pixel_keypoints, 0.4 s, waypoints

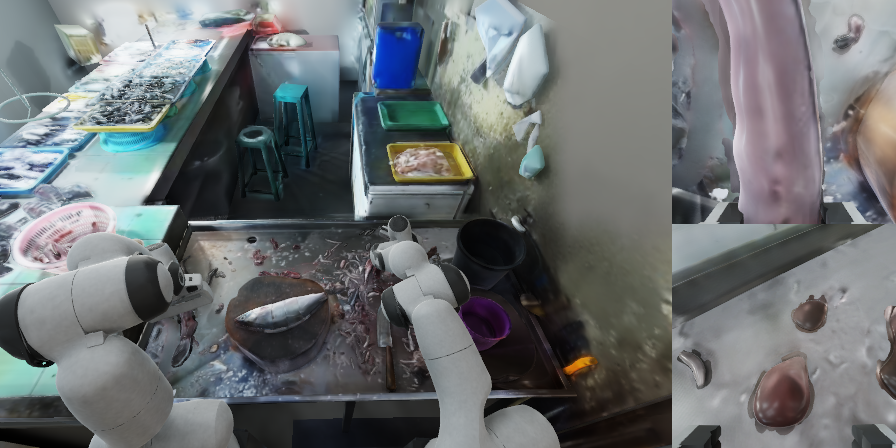R 296 92 1369, 24 33 91, 84 41 -37, 65. L -497 312 1012, 11 87 49, 92 -27 28, 36. Camera 1129, 1 -68 -73

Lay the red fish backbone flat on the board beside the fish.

R564519500556523502575537498 L370577523393605536382620527
